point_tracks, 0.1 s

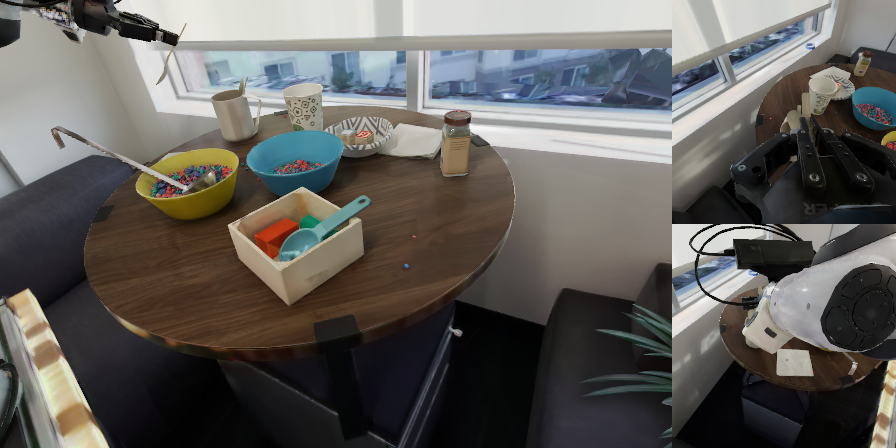R -342 -386 779, 92 20 34, 17 57 -80, 9. Camera 354, -11 -79 -60
0: (106.4, 15.9, 0.738)
1: (172.6, 37.3, 0.791)
2: (170.1, 39.7, 0.767)

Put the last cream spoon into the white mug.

0: (120.3, 23.0, 0.748)
1: (185.2, 36.7, 0.790)
2: (183.8, 38.4, 0.774)
